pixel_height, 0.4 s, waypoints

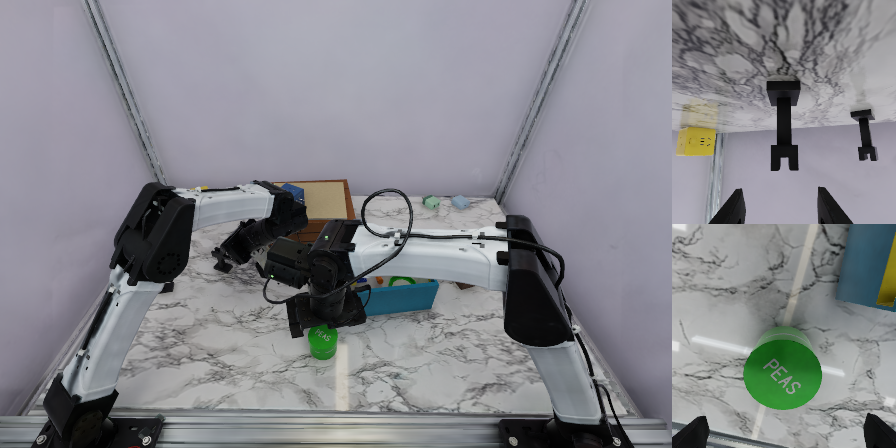R -14 558 353, -5 99 16, 97 1 25, 89. L -258 571 576, -71 64 29, -38 0 -93, 45. Camera 658, 1 64 76, 100 -1 0

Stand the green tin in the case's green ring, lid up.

R321329070502501504501 L230249087500500500499
